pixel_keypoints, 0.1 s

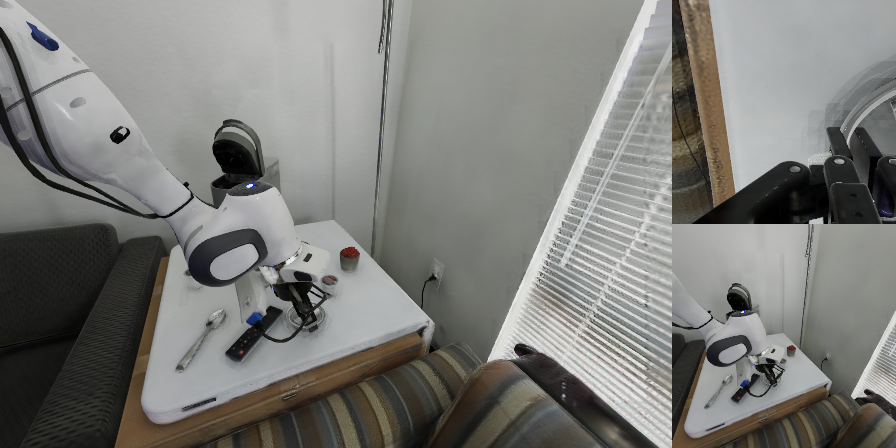R -55 224 607, 23 83 51, -39 -40 83, 10. Camera 500, 3 -89 -45

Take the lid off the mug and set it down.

R463595511481654523477643508
